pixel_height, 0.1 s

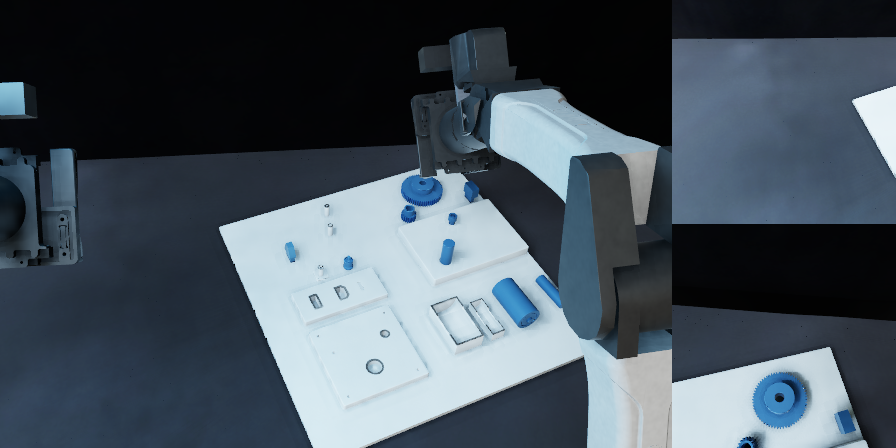R 153 603 681, -12 71 70, 99 -1 17, 51. L -285 489 431, -5 69 72, 100 0 7, 74. Camera 709, 1 72 69, 100 -1 0

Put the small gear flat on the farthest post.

R438182081497500500499 L036253220
